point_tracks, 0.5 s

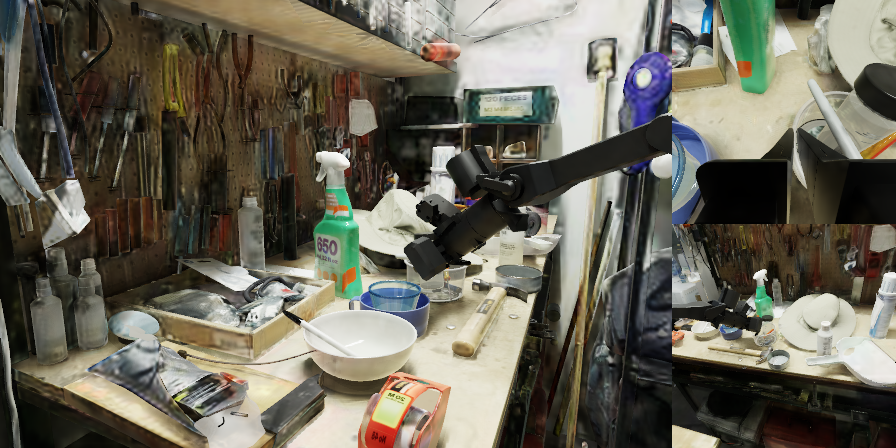R 149 75 803, -52 53 67, 67 -23 71, 2. Camera 290, -1 -98 -19
0: (469.0, 231.2, 0.723)
1: (416.9, 268.6, 0.795)
2: (423.7, 264.9, 0.811)

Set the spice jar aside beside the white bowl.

0: (483.3, 229.7, 0.732)
1: (424.6, 271.6, 0.780)
2: (431.1, 264.6, 0.811)
